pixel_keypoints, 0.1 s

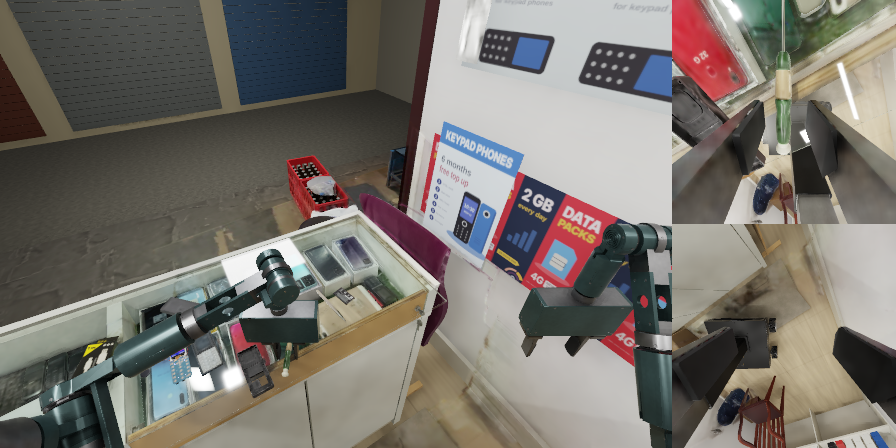R 431 250 647, 2 81 59, 100 -1 -2, 80. L -110 288 722, 1 79 61, 100 0 -1, 33. Base. Camera 694, 0 -80 -60

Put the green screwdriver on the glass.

R736627500687684500737684500 L446646510461693510442693510 B500500500
